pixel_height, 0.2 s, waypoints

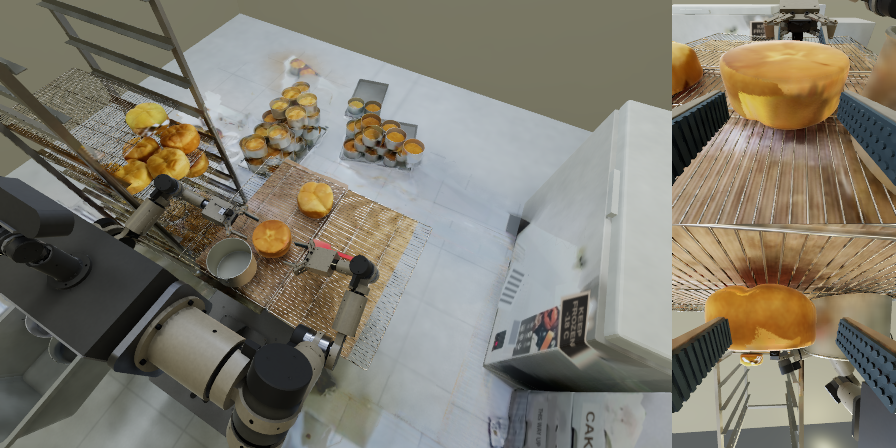R -154 972 458, -86 33 38, -41 0 -91, 74. L -296 964 550, 88 29 -36, -38 0 -92, 76. Camera 1036, 1 86 51, 100 -1 0

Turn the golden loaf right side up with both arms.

R291245060502497504501 L254231062499501501500
